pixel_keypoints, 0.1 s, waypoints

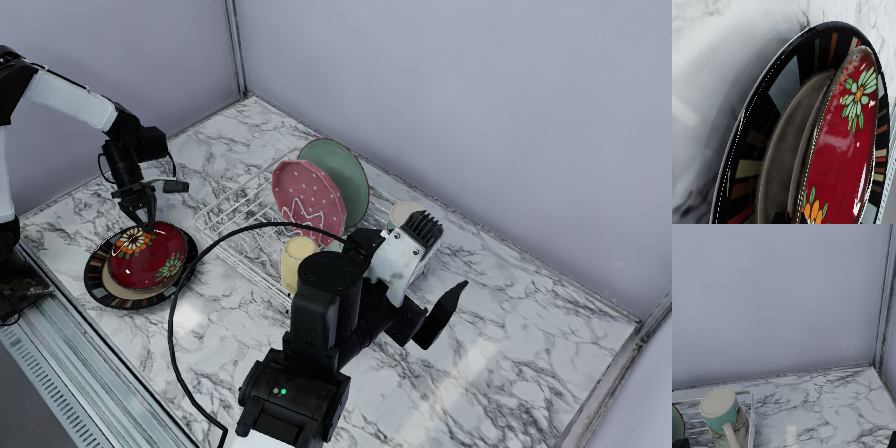R 102 44 619, 67 -44 60, 71 61 -35, 93. L -396 8 1113, 36 93 2, 7 0 -100, 6. Camera 865, 0 -68 -73

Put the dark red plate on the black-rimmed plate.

R520639500 L290435507307513500310515494
